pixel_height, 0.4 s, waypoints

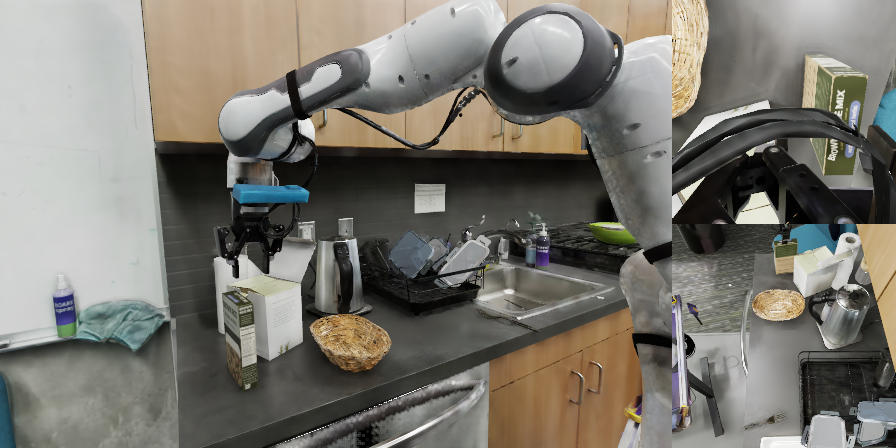R -178 171 648, -4 100 -3, -81 -5 -59, 62. Camera 523, 0 12 99, 100 3 0

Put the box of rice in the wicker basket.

R239280334503501496499
